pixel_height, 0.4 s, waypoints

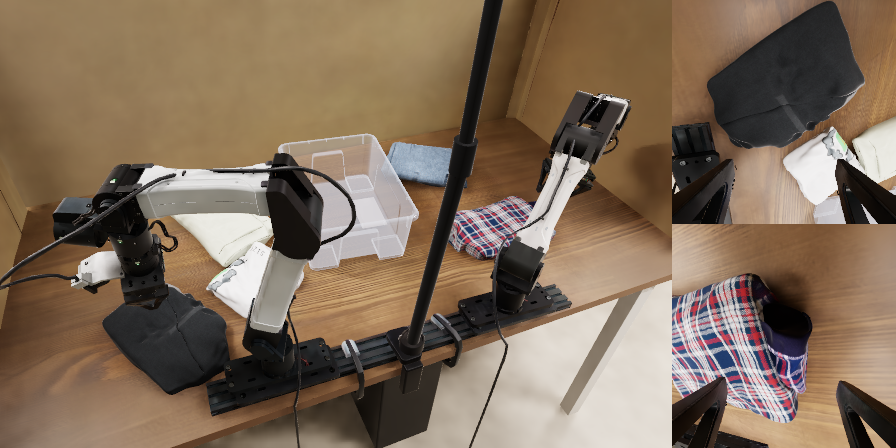R 562 771 1034, -38 92 -2, 92 38 2, 73. L -328 654 594, -12 97 21, -31 -24 92, 66. Camera 867, 0 65 76, 100 0 0

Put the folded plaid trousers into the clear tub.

R552192095500500500499 L180355097517521497506
